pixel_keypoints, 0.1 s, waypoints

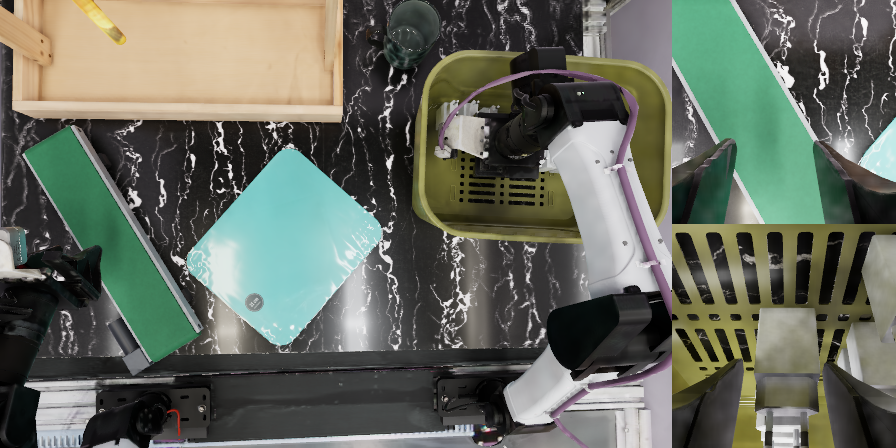R 312 -122 687, 5 3 100, 5 -100 3, 51. L -375 39 558, -4 -80 60, 100 -2 4, 51. Camera 741, 4 -1 -100

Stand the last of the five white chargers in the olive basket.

R718367463681423470682365470 L205661501264540500216542500
